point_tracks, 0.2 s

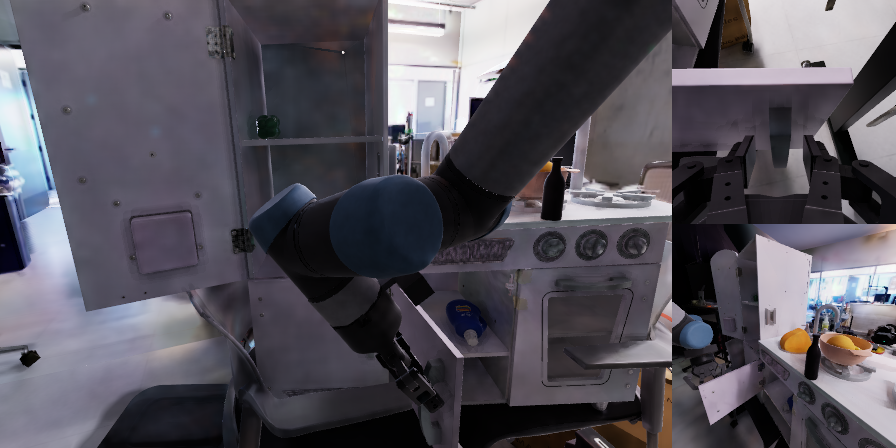R 112 208 433, 59 76 28, 15 23 -96, 36. Camera 152, -4 -97 -24
0: (370.6, 322.3, 0.400)
1: (414.7, 371.8, 0.460)
2: (432.4, 402.0, 0.406)

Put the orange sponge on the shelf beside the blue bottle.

0: (367.5, 317.2, 0.397)
1: (411.6, 366.5, 0.460)
2: (430.6, 399.1, 0.401)
